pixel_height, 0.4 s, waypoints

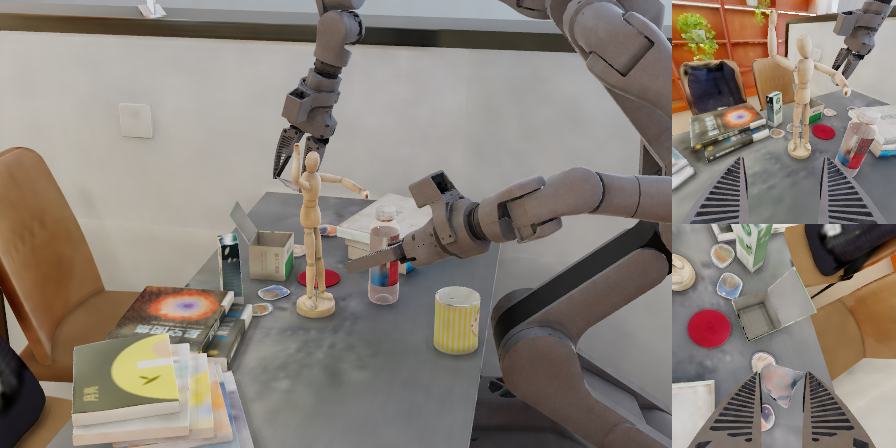R -95 676 1907, -31 95 3, -81 -28 52, 58. L 63 660 1472, -63 50 59, 68 -1 73, 99. Camera 845, 0 38 93, 100 0 0

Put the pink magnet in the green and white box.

R287173199488551521490 L374257185500500500501
